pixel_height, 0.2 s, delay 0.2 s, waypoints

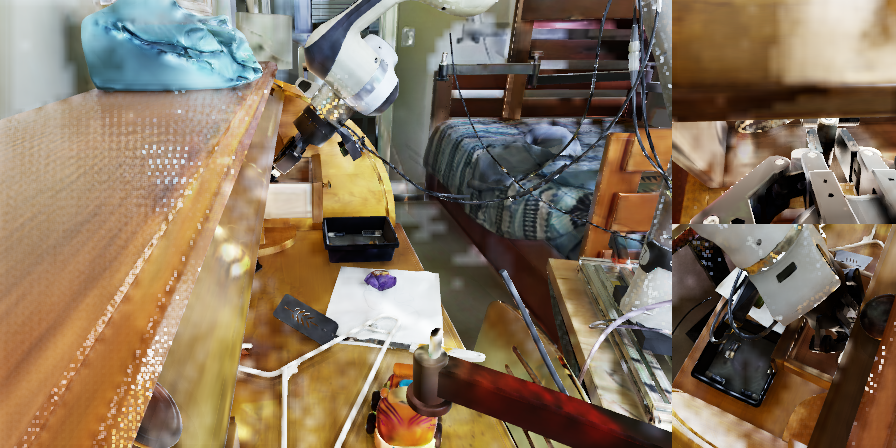R -137 296 961, -67 74 -7, 8 -1 -100, 13. Camera 512, 0 39 92, 100 0 0

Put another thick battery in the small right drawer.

R265180207502501501487
